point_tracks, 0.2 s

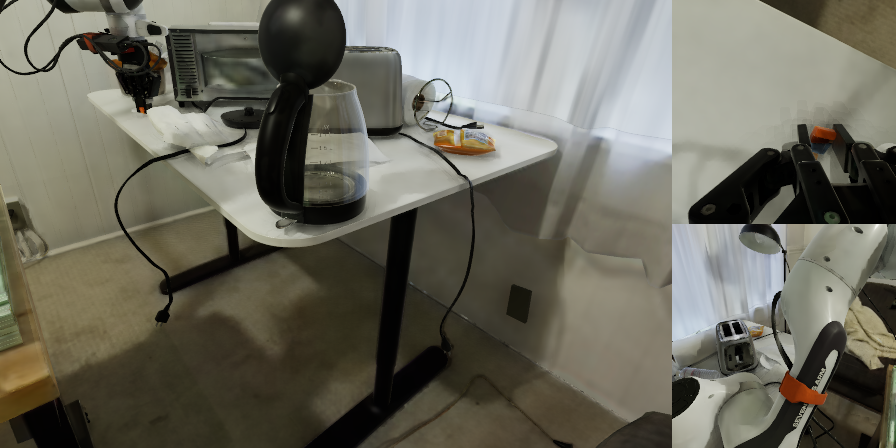R -499 -303 1064, -1 88 47, -90 -22 39, 25. Camera 273, 3 -88 -47
0: (134.4, 58.4, 1.007)
1: (150.9, 108.7, 1.055)
2: (138.6, 106.8, 1.072)

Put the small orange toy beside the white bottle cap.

0: (135.0, 59.4, 1.013)
1: (153.5, 109.9, 1.058)
2: (136.4, 107.1, 1.082)
